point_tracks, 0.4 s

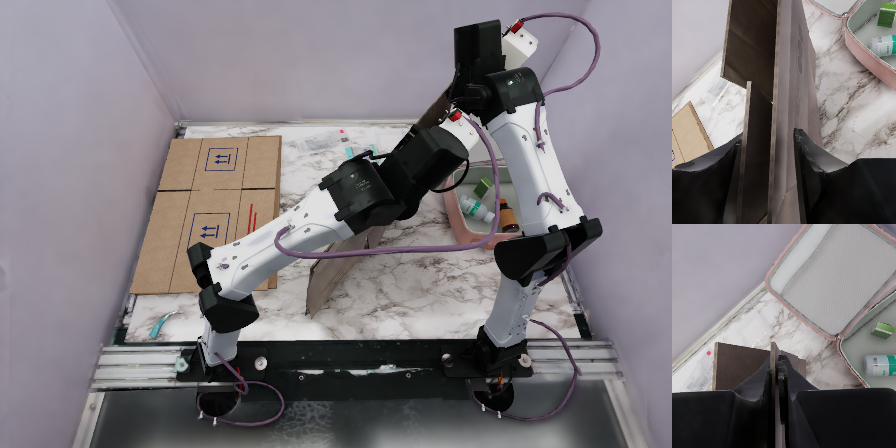R 275 -277 733, 39 -44 81, 78 62 -4, 3. L 132 -106 636, 35 -51 79, 78 62 5, 36. Camera 854, 0 -49 -87
0: (460.0, 102.5, 0.636)
1: (461.3, 90.4, 0.733)
2: (469.8, 97.0, 0.732)
10: (393.1, 195.0, 0.542)
11: (418.9, 176.0, 0.638)
12: (395.6, 156.9, 0.635)

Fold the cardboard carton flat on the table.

0: (458.6, 102.7, 0.640)
1: (457.9, 89.6, 0.738)
2: (470.6, 99.3, 0.737)
10: (395.7, 198.1, 0.540)
11: (414.6, 172.9, 0.635)
12: (406.4, 165.9, 0.634)
